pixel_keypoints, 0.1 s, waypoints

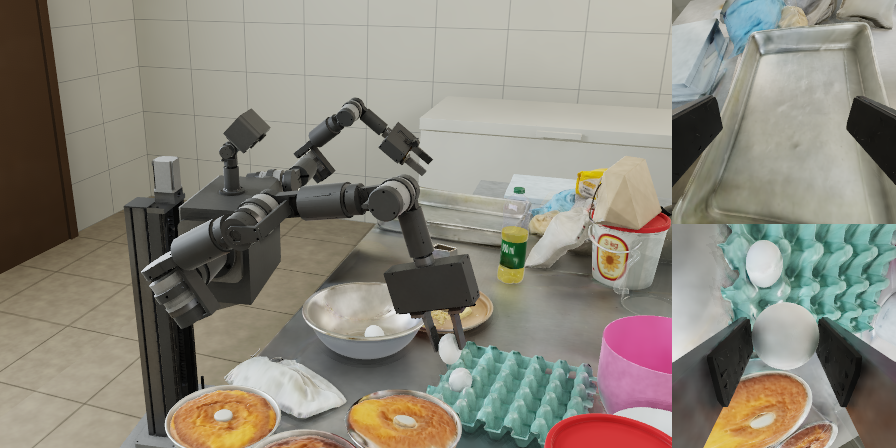R 211 220 1309, 30 94 18, 83 -17 -52, 42. L 294 -195 2320, 77 64 6, -32 46 -82, 86. Base. Head 0 44. Camera 806, 0 -94 -34

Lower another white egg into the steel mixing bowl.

R593588502597677501624674503 L561378500584422500591403500 B500500500 E500499
